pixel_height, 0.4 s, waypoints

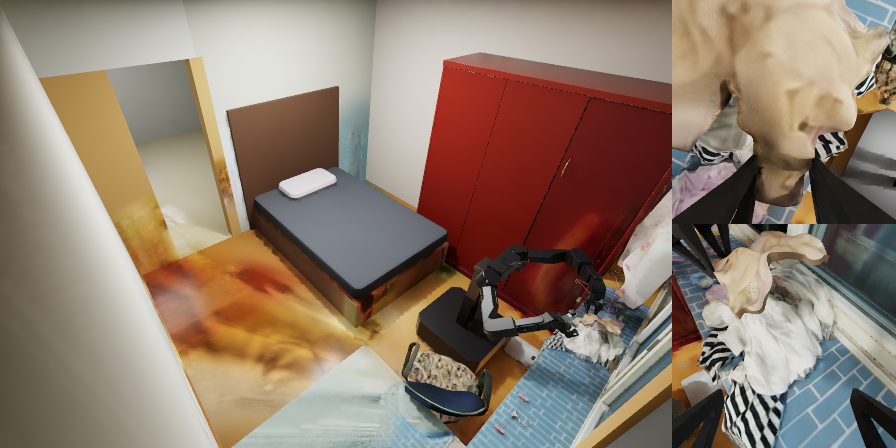R 1372 1649 1154, 87 50 -1, 7 -15 -99, 99. L 1577 1674 1276, -14 86 -49, -92 7 39, 38. Base. Camera 1852, 0 61 79, 100 0 0

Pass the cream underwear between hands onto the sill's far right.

R579319214493481491501 L591314178500500500462 B500500501
